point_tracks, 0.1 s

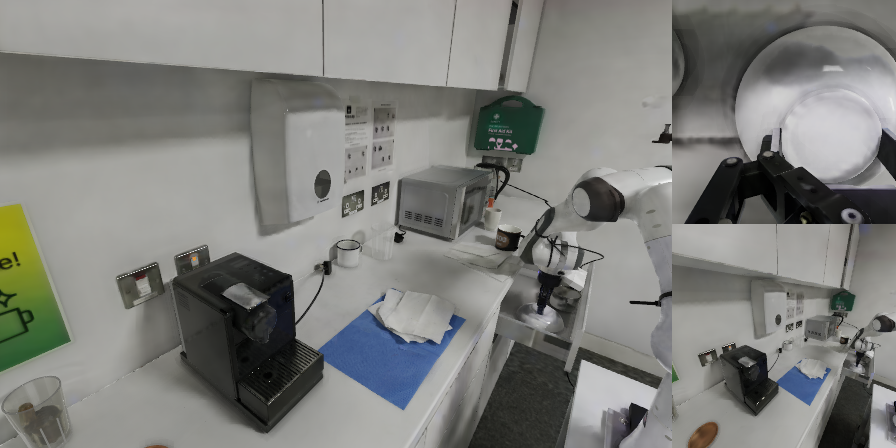R 788 324 1246, -1 94 35, -64 26 -72, 73. Camera 600, 0 -93 -36
0: (548.9, 281.2, 1.204)
1: (543.5, 303.3, 1.279)
2: (539.2, 314.2, 1.212)

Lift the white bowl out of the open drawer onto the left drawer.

0: (554.2, 264.5, 1.177)
1: (547.3, 289.9, 1.239)
2: (545.5, 296.0, 1.201)
